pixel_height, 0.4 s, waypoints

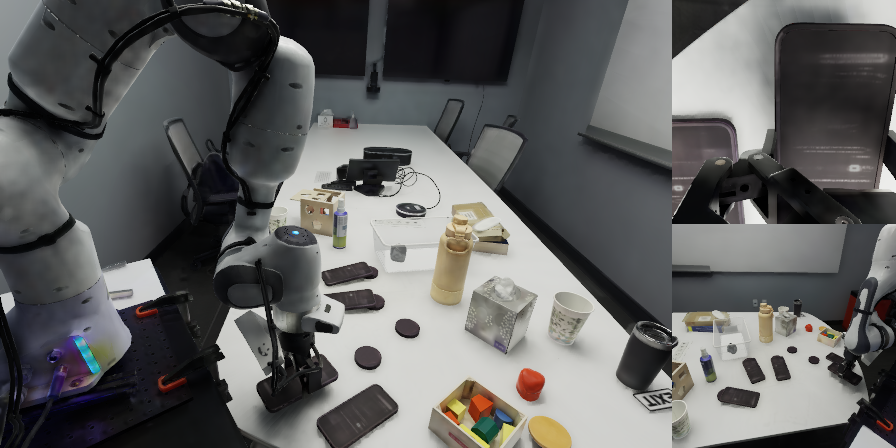R -60 613 531, -1 100 2, -56 -2 83, 77. Camera 653, 1 43 90, 100 -3 0

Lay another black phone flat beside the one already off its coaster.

R299393015498499499460
